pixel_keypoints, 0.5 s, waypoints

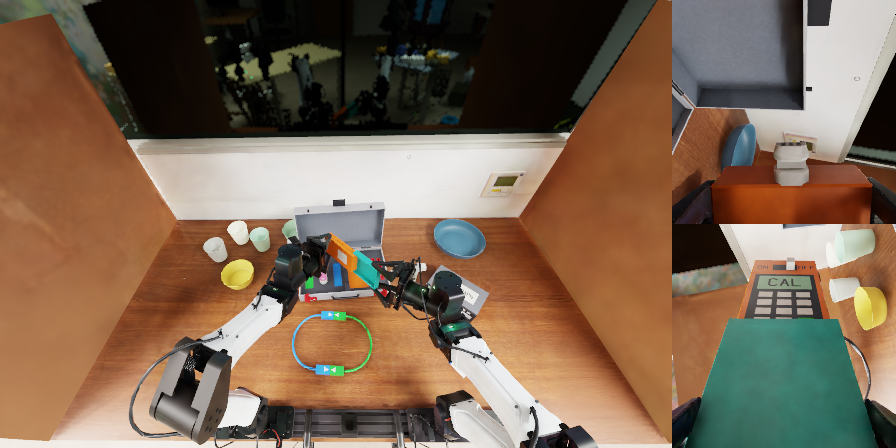R 104 136 694, -81 -35 46, -2 82 58, 71. L -24 64 791, 53 -47 70, 3 -82 -57, 64. Camera 878, -2 -68 -74

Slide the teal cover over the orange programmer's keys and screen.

R570595537531554552530574516 L473572484496528501496544471
